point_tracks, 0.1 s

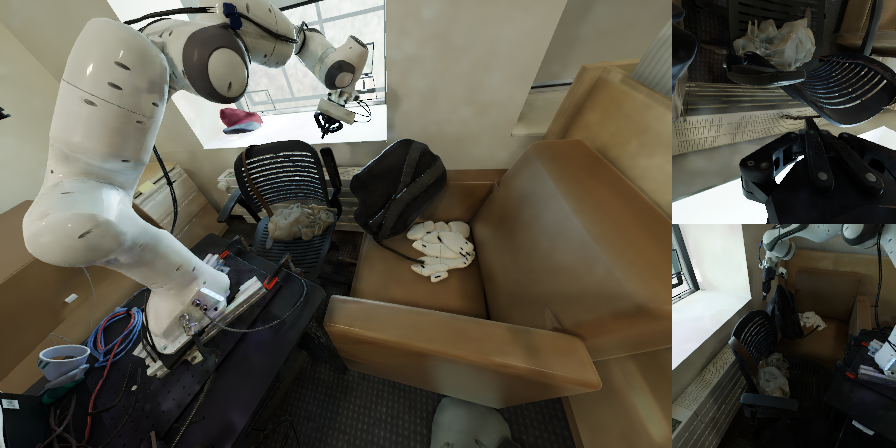R -56 -377 912, -36 50 79, -92 -31 -23, 0. Camera 543, -18 -68 -71
0: (332.9, 109.9, 0.818)
1: (325.2, 136.6, 0.915)
2: (320.8, 134.8, 0.910)

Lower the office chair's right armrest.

0: (336.0, 119.9, 0.845)
1: (329.6, 145.3, 0.943)
2: (325.2, 143.8, 0.939)
